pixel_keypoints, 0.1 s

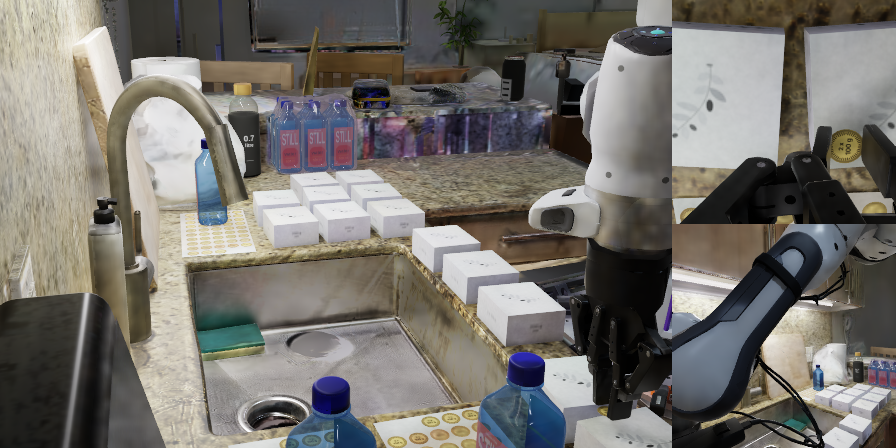R 268 170 703, 1 95 31, 24 30 -92, 18. Camera 459, 0 -95 -32

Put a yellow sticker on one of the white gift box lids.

R786605498762764492779788506
